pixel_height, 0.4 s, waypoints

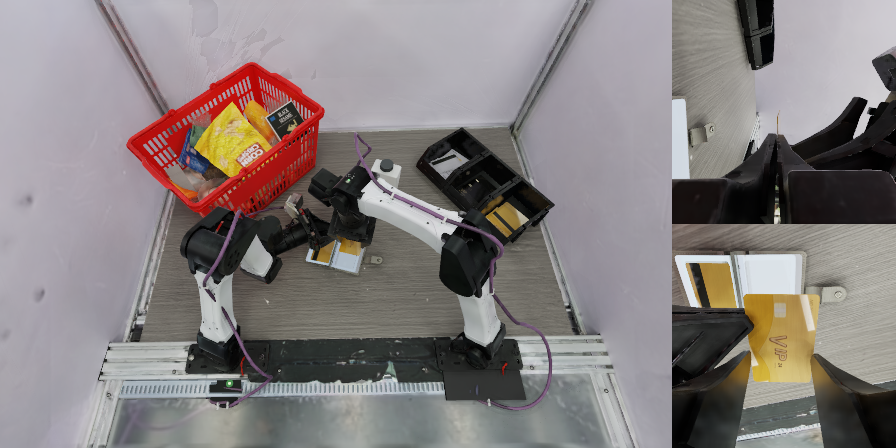R 15 825 433, 9 96 26, 96 -1 -27, 53. L -16 842 473, 90 2 44, 1 -100 4, 0. Camera 952, -3 86 50, 100 3 0

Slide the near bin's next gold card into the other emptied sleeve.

R352240127499500502496 L340229113502500500499
